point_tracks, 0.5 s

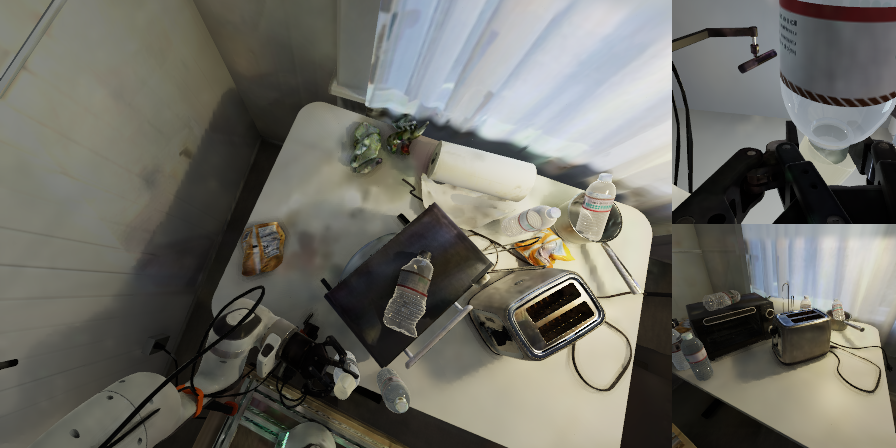R 29 355 644, 85 38 -37, 46 -87 19, 40. Camera 898, -1 -21 -98
0: (305.1, 355.2, 0.689)
1: (342.9, 398.0, 0.639)
2: (355.3, 371.6, 0.650)

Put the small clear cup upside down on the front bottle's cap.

0: (306.4, 355.0, 0.692)
1: (344.4, 397.2, 0.643)
2: (356.5, 371.1, 0.654)
